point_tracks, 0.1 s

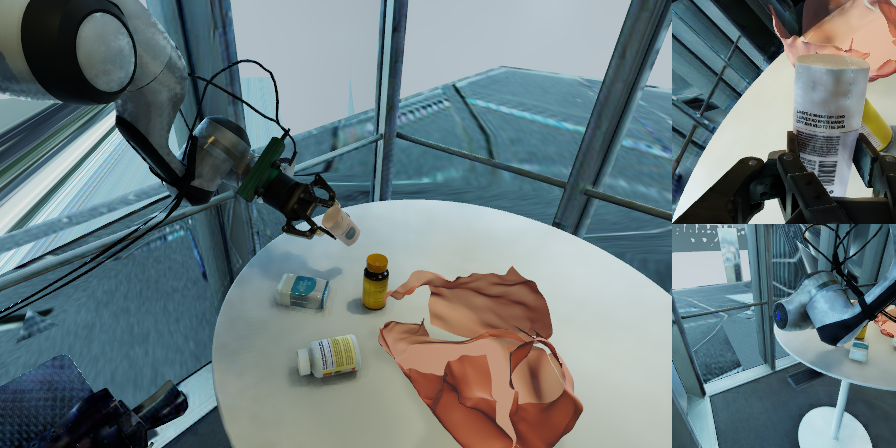R 3 1 778, 83 48 -29, -52 85 -9, 44. Camera 544, 0 -85 -53
0: (289.4, 196.7, 0.813)
1: (346.1, 211.1, 0.781)
2: (329.1, 238.4, 0.775)

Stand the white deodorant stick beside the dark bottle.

0: (290.9, 193.1, 0.804)
1: (342.2, 219.0, 0.773)
2: (335.2, 226.2, 0.760)
